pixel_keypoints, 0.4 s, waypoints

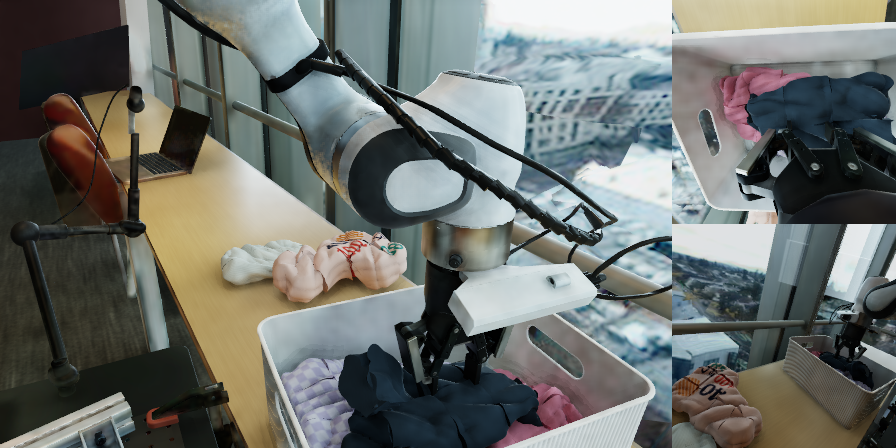R 133 186 572, 1 92 39, -93 15 -33, 52. Camera 527, 0 -92 -39

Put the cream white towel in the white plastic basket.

R599461513624593517555616504
